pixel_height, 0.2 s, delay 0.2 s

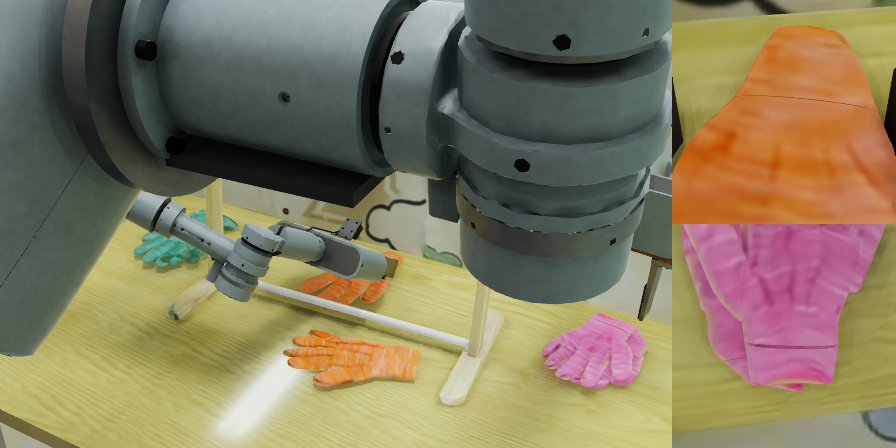R 362 572 858, 1 100 1, -78 0 62, 88. L 55 650 1075, 50 53 69, 81 0 -59, 73. Camera 671, 0 48 88, 100 0 0

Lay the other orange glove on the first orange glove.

R607294098500501499500 L369258025500500500504
